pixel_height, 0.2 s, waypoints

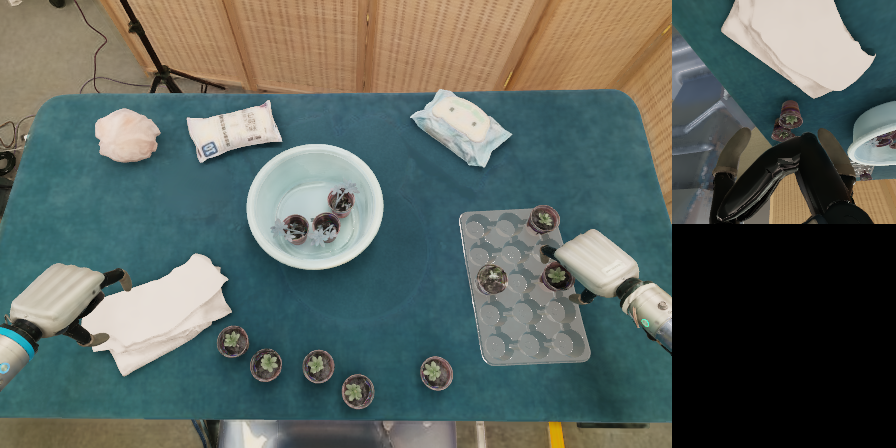R 386 781 205, -22 97 -13, -49 0 87, 66, tips -22 86 128, -36 141 144, -29 81 87, -42 78 75, -55 82 61. L -361 682 131, 50 85 -15, 28 0 96, 69, tips 33 80 127, 49 138 137, 46 76 89, 53 76 66, 69 76 56. Camera 859, -2 93 37, 100 2 0

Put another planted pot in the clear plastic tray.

R553284094499495502507t500500500i500499500 L113311177500500500505t500501499i500500500
